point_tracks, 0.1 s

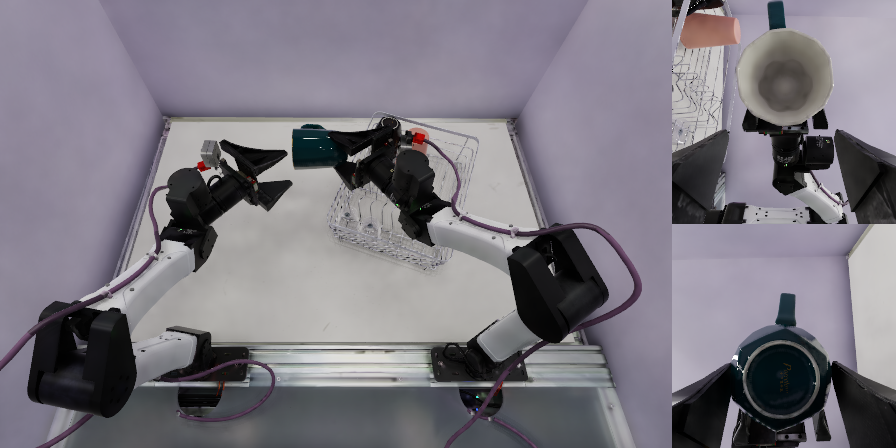R 2 -159 744, -60 -69 41, 1 51 86, 78. L -111 -111 718, 67 -64 39, 1 -52 -86, 88. Camera 855, 0 -49 -87
0: (373.5, 185.5, 0.695)
1: (337.0, 131.8, 0.702)
2: (337.2, 164.0, 0.786)
10: (235.4, 205.5, 0.671)
11: (277.7, 150.7, 0.672)
12: (284.4, 185.5, 0.765)

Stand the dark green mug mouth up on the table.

0: (373.5, 185.5, 0.695)
1: (337.0, 139.1, 0.720)
2: (337.1, 157.9, 0.769)
10: (247.3, 199.2, 0.676)
11: (289.0, 144.7, 0.677)
12: (294.2, 180.0, 0.770)
